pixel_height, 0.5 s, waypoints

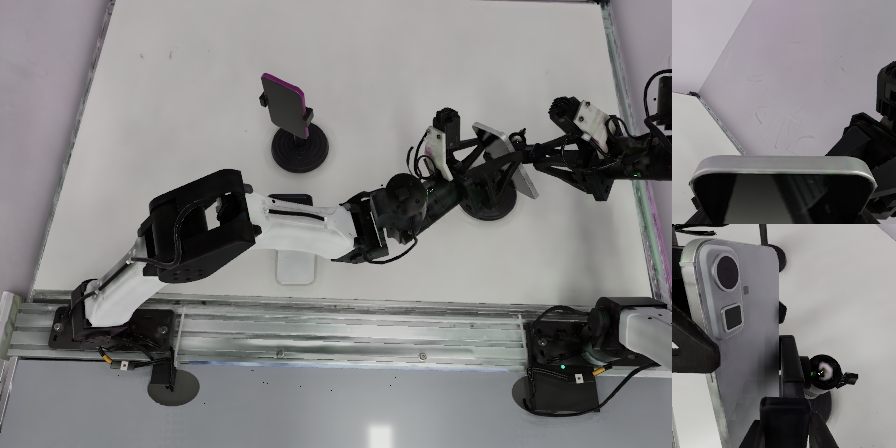R 304 659 367, -68 64 35, 47 1 89, 25. L 231 653 377, 80 -13 58, 42 -58 -70, 71. Camera 886, -1 93 37, 100 1 0

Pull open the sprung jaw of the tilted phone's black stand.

R533149226504502503489 L491145238509507500489
